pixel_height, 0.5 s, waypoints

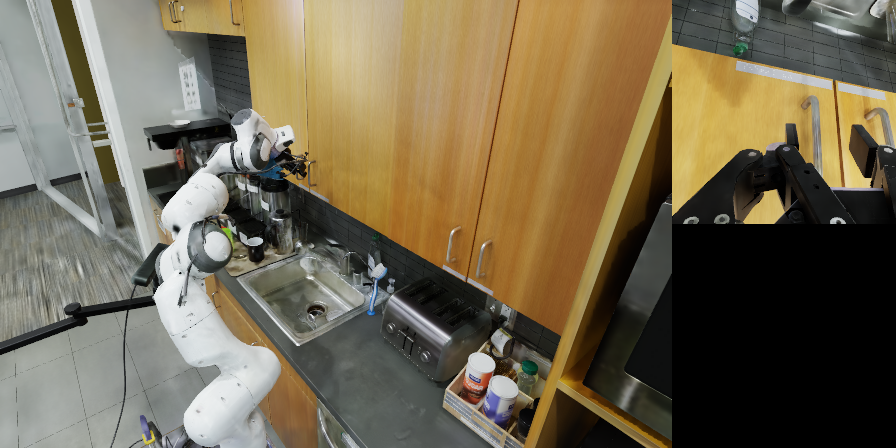R -135 504 1362, 42 71 56, -81 1 59, 44. Camera 1096, 0 46 89, 100 0 0

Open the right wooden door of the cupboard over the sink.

R310176560501494500501
